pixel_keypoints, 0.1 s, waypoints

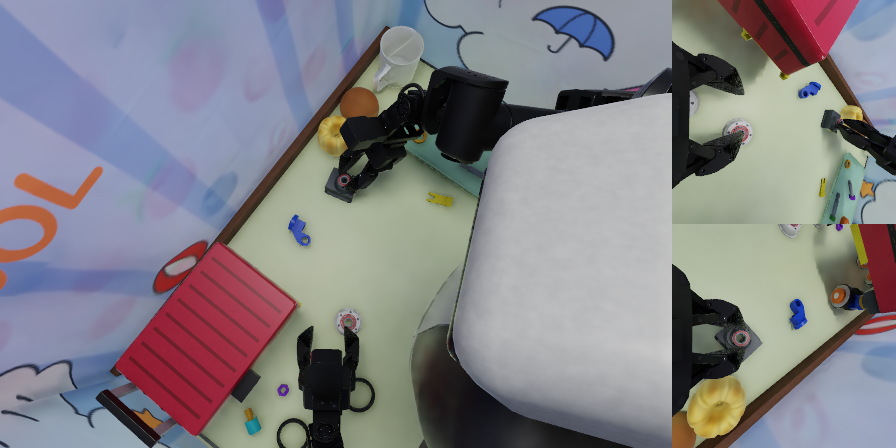R 21 -100 850, -49 38 78, -41 -90 18, 27. L -15 213 777, 1 -48 88, 100 1 0, 59. Camera 871, 0 -21 -98

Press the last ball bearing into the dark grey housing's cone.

R542389494514442497507423494 L491731500514657500472657500
